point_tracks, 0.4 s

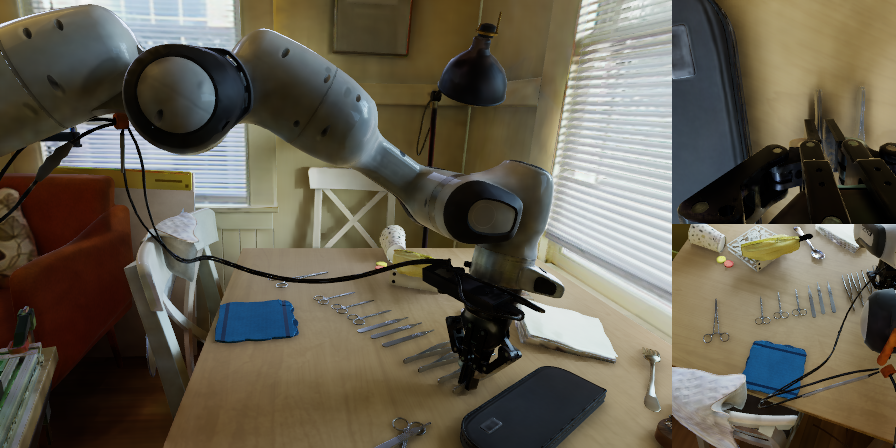R 214 250 671, -19 96 18, -51 -25 82, 7. Camera 432, 3 -96 -27
0: (488.5, 310.2, 0.650)
1: (475.7, 384.1, 0.660)
2: (462.8, 374.7, 0.682)

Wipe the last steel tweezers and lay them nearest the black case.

0: (488.2, 310.0, 0.651)
1: (480.1, 387.2, 0.653)
2: (458.7, 371.8, 0.690)
